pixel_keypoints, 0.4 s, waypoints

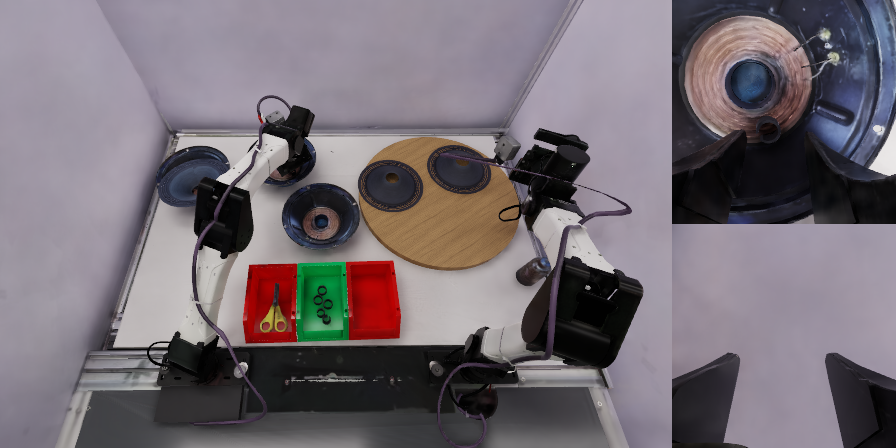R 518 -166 780, 37 -65 66, 12 -67 -73, 70. L -131 -178 1012, -24 -9 97, 83 -54 16, 45. Camera 856, 0 -51 -86

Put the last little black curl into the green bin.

R726437500710418503735366496 L462413517464412515449425516
